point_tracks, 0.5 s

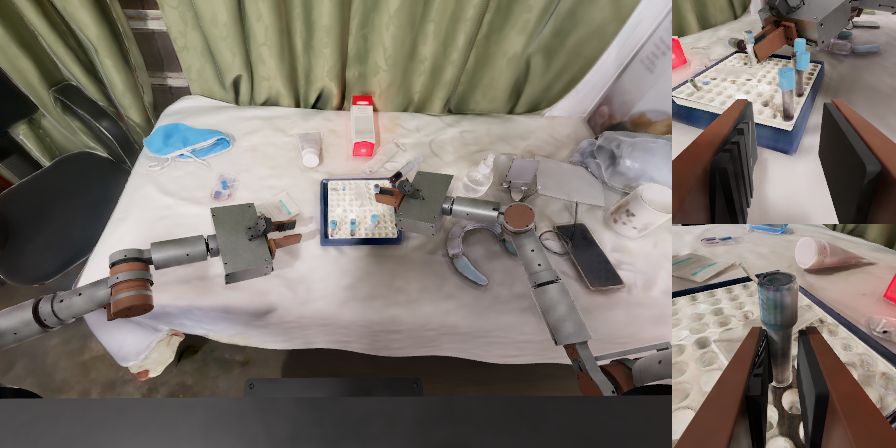R 110 -68 753, -85 -19 50, 45 -76 47, 12. L -89 17 649, 89 -16 43, 37 80 -48, 26. Base. Head 0 58. Camera 646, 1 -53 -85
0: (433.6, 203.6, 0.693)
1: (380.1, 200.2, 0.745)
2: (385.2, 190.5, 0.760)
10: (231.0, 242.9, 0.598)
11: (295.5, 241.6, 0.638)
12: (288.5, 223.1, 0.660)
base: (0.000, 0.000, 0.000)
head: (0.000, 1.008)

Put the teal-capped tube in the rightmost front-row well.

0: (436.7, 196.2, 0.673)
1: (382.5, 191.3, 0.727)
2: (385.8, 185.2, 0.737)
10: (231.0, 242.9, 0.598)
11: (295.5, 241.4, 0.638)
12: (288.7, 223.2, 0.660)
